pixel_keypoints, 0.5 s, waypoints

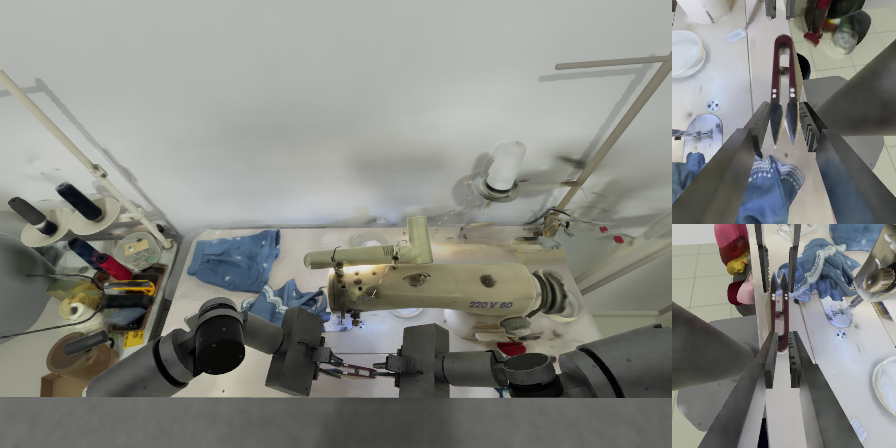R 87 297 651, -63 33 70, 19 -81 55, 9. L 0 305 680, 67 53 52, -17 79 -59, 25. Base. Camera 823, -4 -60 -80

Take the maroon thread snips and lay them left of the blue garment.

R597719582551688602565660594 L414702473461722505462706483 B500500499
